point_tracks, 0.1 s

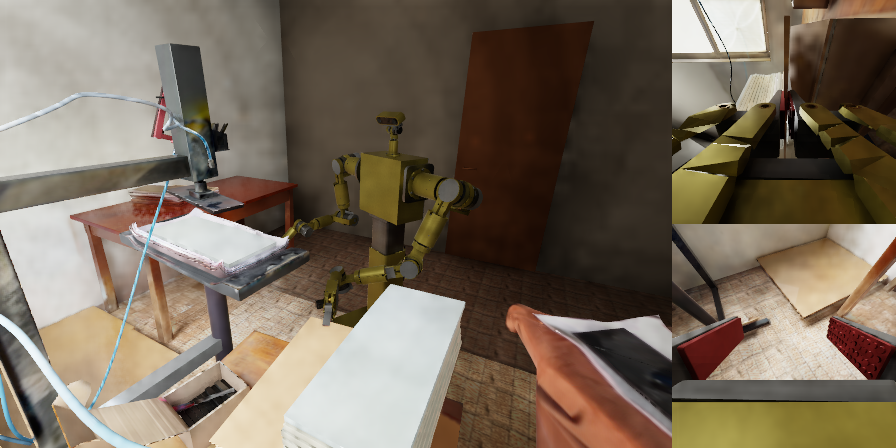R -440 263 1831, -65 75 -13, -51 -30 81, 83. L -30 320 1046, -10 35 -93, 1 94 35, 3. Base. Camera 774, 0 -94 -34
0: (272.0, 254.6, 1.847)
1: (260.5, 274.8, 1.790)
2: (254.7, 267.2, 1.873)
10: (330.8, 302.4, 1.158)
11: (326.7, 326.9, 1.050)
12: (326.5, 320.9, 1.042)
base: (0.000, 0.000, 0.000)

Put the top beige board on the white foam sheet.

10: (331.0, 295.6, 1.170)
11: (325.6, 318.7, 1.063)
12: (325.6, 313.5, 1.055)
